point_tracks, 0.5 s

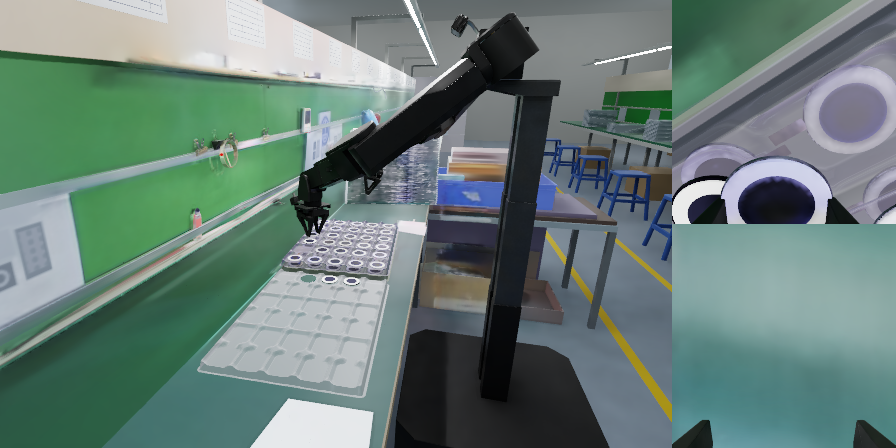R 125 -133 1546, -26 91 31, 8 -30 95, 57. L -74 26 1286, 1 96 27, 73 -19 66, 37. Camera 472, 0 -95 -31
0: (377.2, 160.2, 1.509)
1: (368.0, 192.0, 1.510)
2: (368.2, 187.8, 1.583)
10: (312.5, 195.6, 1.254)
11: (319.9, 230.1, 1.305)
12: (306.4, 233.7, 1.267)

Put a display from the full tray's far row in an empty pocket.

0: (377.2, 160.2, 1.509)
1: (368.0, 192.0, 1.510)
2: (368.1, 187.8, 1.583)
10: (305.1, 197.0, 1.187)
11: (312.6, 233.0, 1.241)
12: (299.0, 237.0, 1.205)
